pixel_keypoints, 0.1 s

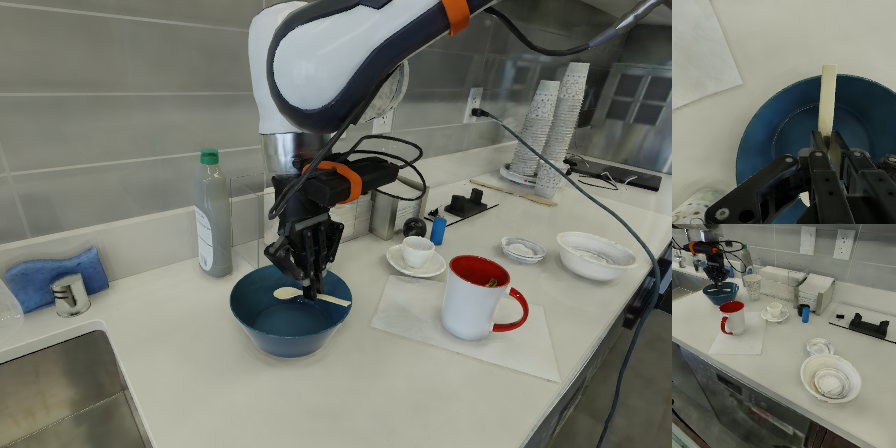R -32 92 510, 8 95 31, -64 29 -71, 11. Camera 393, 8 -90 -43

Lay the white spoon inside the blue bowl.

R458497514472611506462620522
